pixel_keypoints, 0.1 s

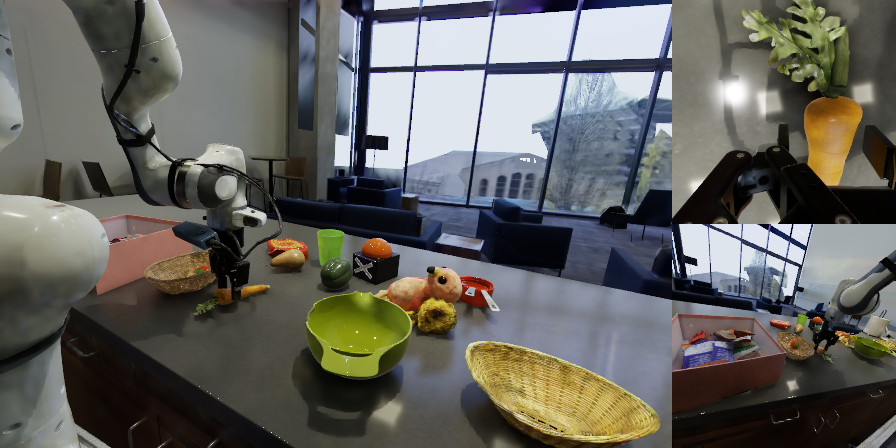R -258 165 789, -4 97 23, -75 -18 64, 59. Camera 382, 4 -97 -23

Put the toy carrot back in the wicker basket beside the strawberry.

R392535504401613506386598501
